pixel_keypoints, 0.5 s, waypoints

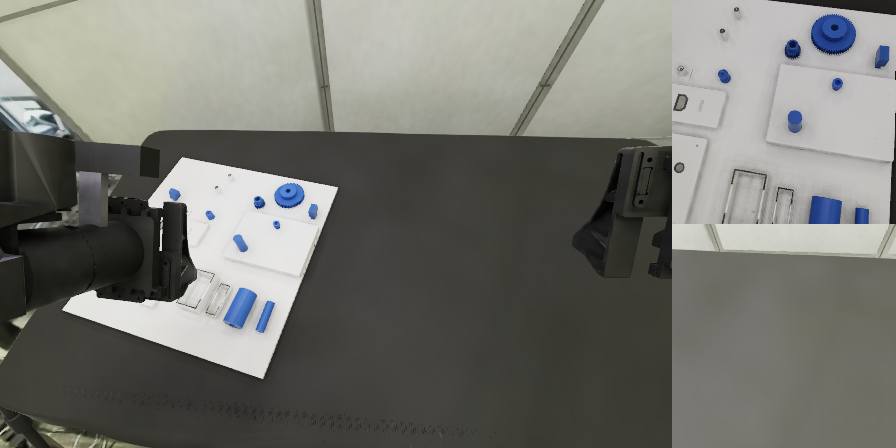R 278 19 317, 6 -25 97, 100 -1 -7, 74. L -204 62 405, 10 -8 99, 99 9 -9, 49. Camera 526, -6 -57 -82

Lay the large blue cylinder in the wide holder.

L302650651389645598344627610
